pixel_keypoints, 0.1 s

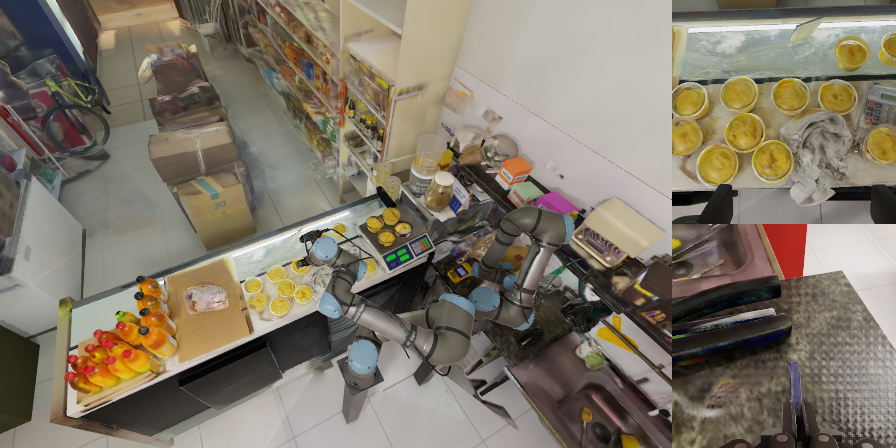R 937 527 1716, 12 98 12, -98 14 -12, 7. L -97 151 1308, -20 23 95, 91 -31 27, 88. Camera 1529, 0 -64 -77

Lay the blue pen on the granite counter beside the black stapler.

R670614502672645501670646502
